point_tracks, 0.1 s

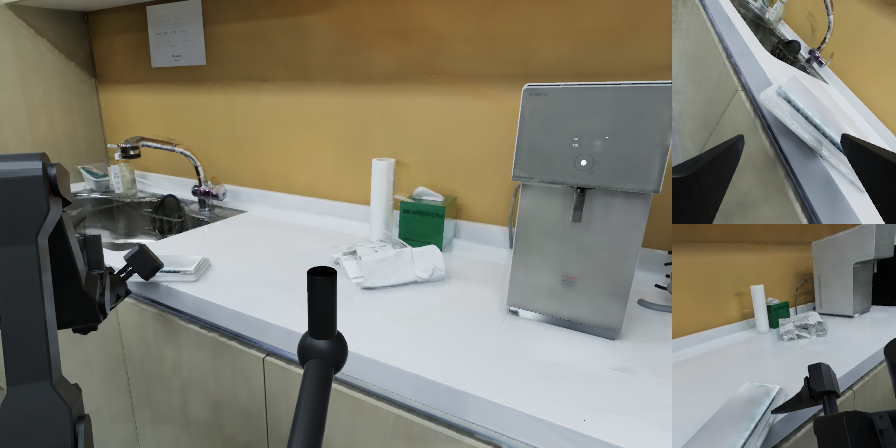R -413 117 863, -12 -2 99, 74 -67 7, 85. Camera 381, 0 -96 -29
0: (102.7, 294.1, 0.744)
1: (107.1, 301.3, 0.859)
2: (148.3, 265.2, 0.867)

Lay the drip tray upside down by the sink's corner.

0: (101.8, 291.7, 0.739)
1: (105.0, 298.9, 0.853)
2: (152.3, 269.8, 0.863)
